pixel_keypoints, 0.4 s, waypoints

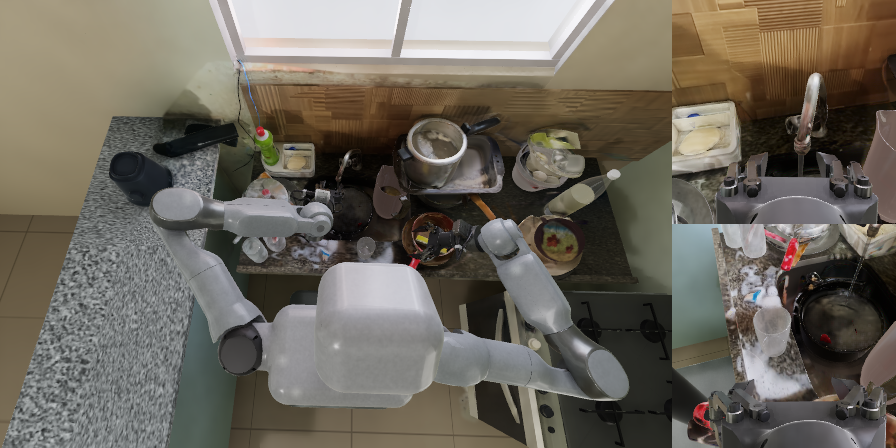R 256 66 1075, -58 12 81, 28 -90 33, 88. L -11 -146 1135, 15 -50 85, 98 18 -6, 57. Camera 1197, -1 -35 -94

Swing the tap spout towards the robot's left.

R604525500571553498578505502 L488470478503449480485445480
